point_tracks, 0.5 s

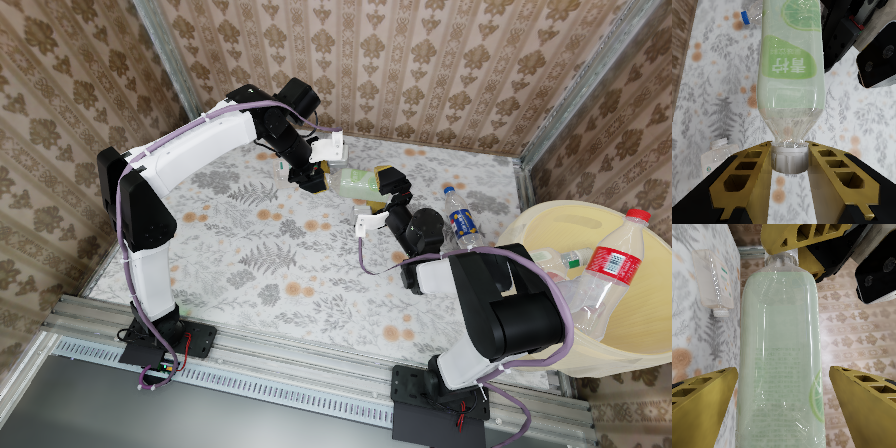R 89 -92 712, -46 -79 41, 9 -50 -86, 93. L -26 -99 710, 52 46 72, -5 86 -51, 30. Camera 751, 0 -54 -84
0: (403.1, 225.3, 0.663)
1: (370.2, 198.1, 0.761)
2: (379.8, 168.1, 0.663)
10: (292.5, 147.9, 0.623)
11: (324.0, 189.8, 0.697)
12: (325.6, 172.5, 0.723)

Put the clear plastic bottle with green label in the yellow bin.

0: (400.4, 220.1, 0.668)
1: (369.1, 193.9, 0.768)
2: (378.1, 163.1, 0.669)
10: (292.5, 147.9, 0.623)
11: (324.5, 184.5, 0.705)
12: (325.1, 177.6, 0.715)
